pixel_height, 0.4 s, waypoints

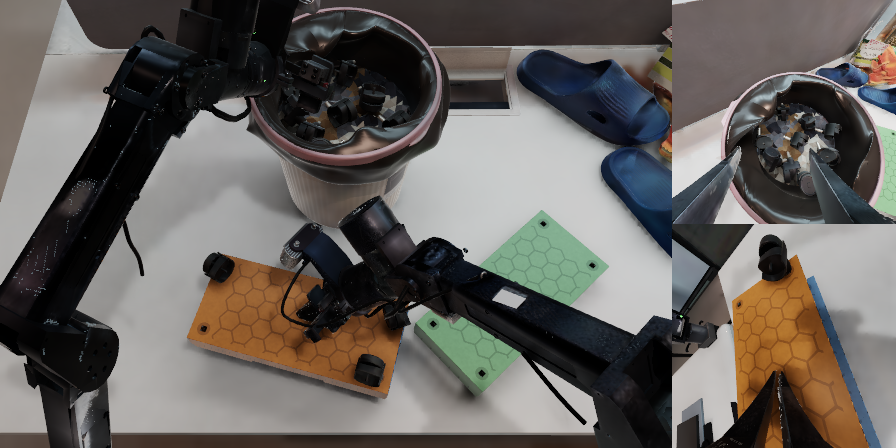R -54 756 251, -69 72 -5, 46 50 74, 0. L -57 543 498, 39 65 66, 86 0 -51, 70. Camera 855, -2 89 45, 100 2 0

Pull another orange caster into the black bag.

R319324076497501492500 L262116305480510505501
